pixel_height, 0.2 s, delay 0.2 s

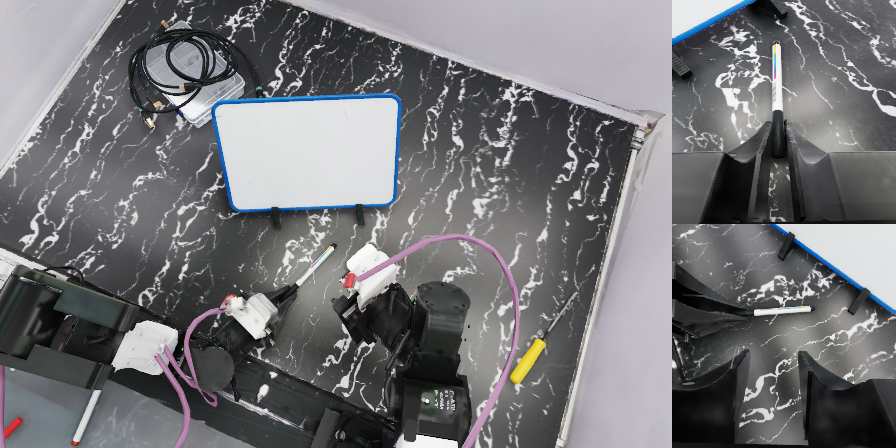R 29 691 115, -59 48 65, 74 1 67, 42. L -74 805 126, 68 14 72, 73 0 -68, 13. Camera 822, 1 95 30, 100 -1 0

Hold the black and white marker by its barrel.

R350291131500500500499 L281288045501508502487
